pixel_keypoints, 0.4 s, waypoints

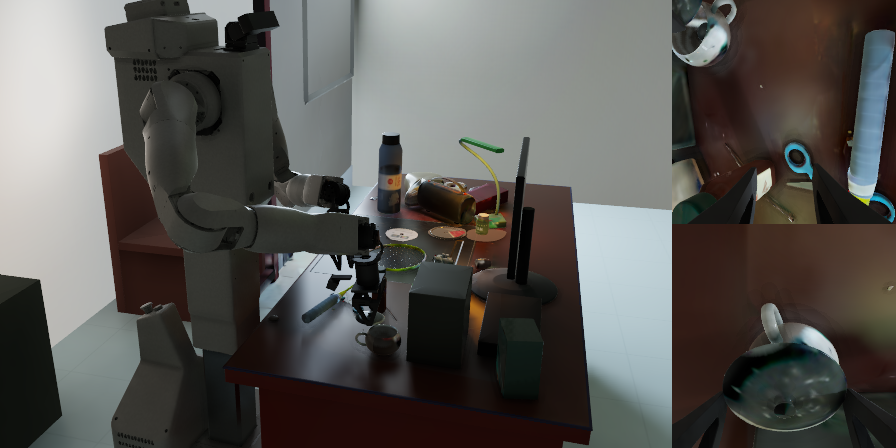R 89 227 1713, 11 94 32, 24 -33 91, 73. L 25 116 1903, 12 97 -20, -85 20 49, 35. Camera 905, 0 -94 -34

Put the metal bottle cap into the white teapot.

R539572505541648507547625503 L501494507498558511512555513
